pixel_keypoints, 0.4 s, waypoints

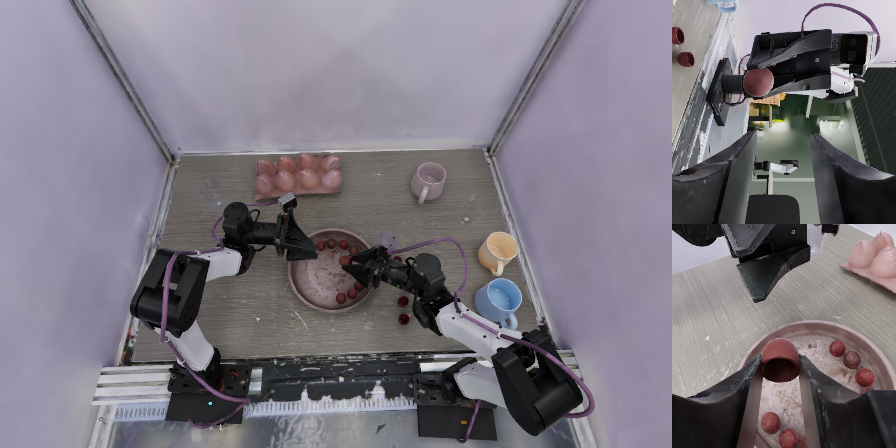R 34 94 880, -90 -36 25, 44 -72 53, 30. L -59 62 873, 100 6 -3, 0 -50 -87, 46. Camera 1002, 0 -50 -86

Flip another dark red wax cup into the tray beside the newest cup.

R552580496504561474509540466 L432531501479528503481545496
